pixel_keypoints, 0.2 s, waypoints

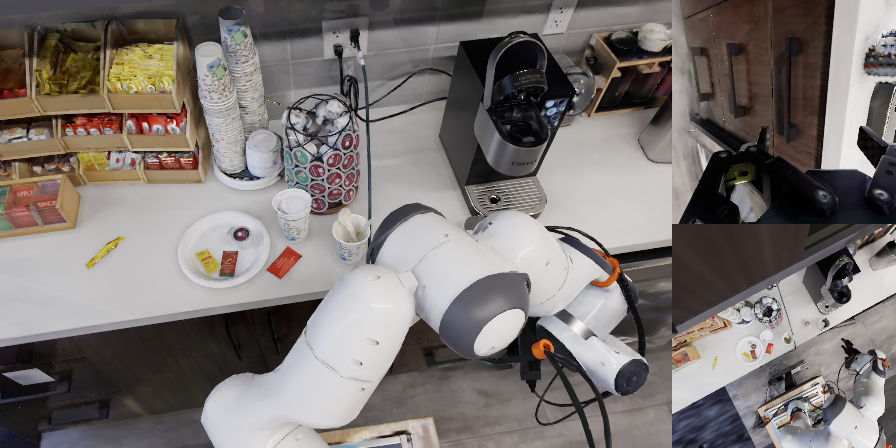R 434 194 1150, -13 -16 98, -12 -98 -18, 84. Camera 1078, -1 -58 -81

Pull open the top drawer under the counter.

R720655501693658501690595502
